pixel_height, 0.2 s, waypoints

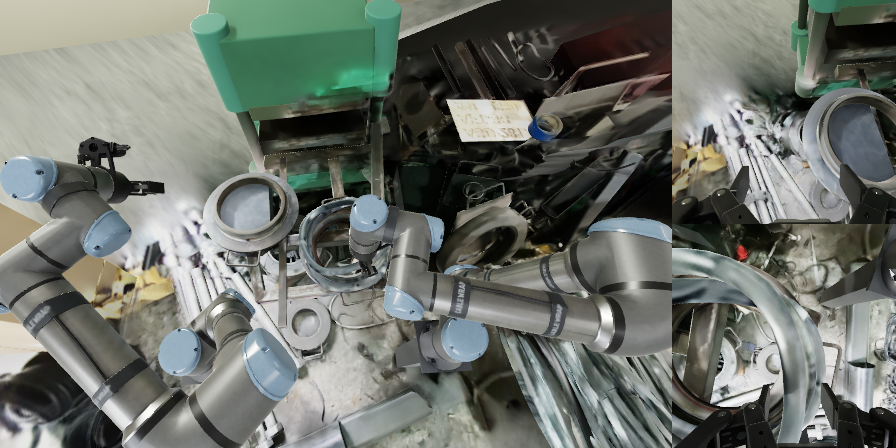R 60 845 304, 0 100 0, 35 -1 -94, 53. L -513 655 440, -3 87 49, 100 1 5, 88. Camera 1090, -2 89 46, 100 2 0

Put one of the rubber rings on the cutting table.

R361264235500500500460
